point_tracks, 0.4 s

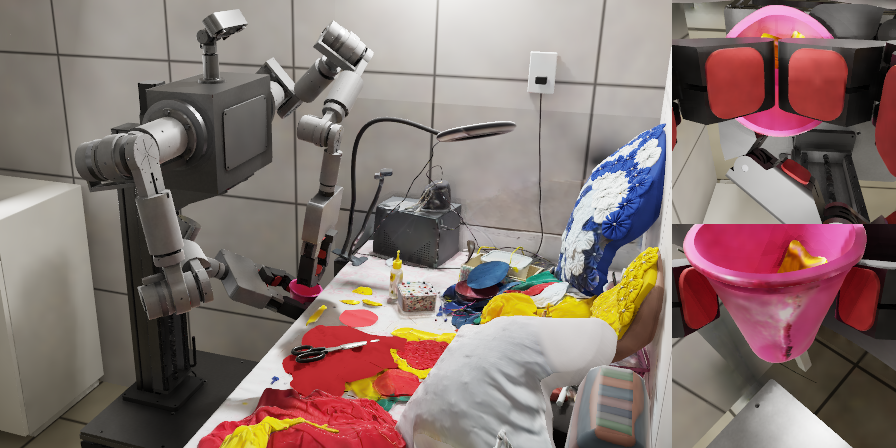R -88 219 2151, 72 32 61, 39 54 -74, 56. L -72 175 2125, -16 90 41, -36 34 -87, 0. Camera 890, 0 -94 -34
0: (272.9, 289.3, 2.077)
1: (300.5, 292.5, 2.179)
2: (310.2, 308.9, 2.122)
10: (317.0, 248.6, 2.075)
11: (309.3, 287.5, 2.116)
12: (312.1, 284.6, 2.134)

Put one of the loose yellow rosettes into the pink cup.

0: (272.9, 289.2, 2.077)
1: (301.2, 293.6, 2.175)
2: (309.5, 307.6, 2.127)
10: (317.6, 240.0, 2.067)
11: (309.7, 279.2, 2.108)
12: (312.5, 276.4, 2.125)
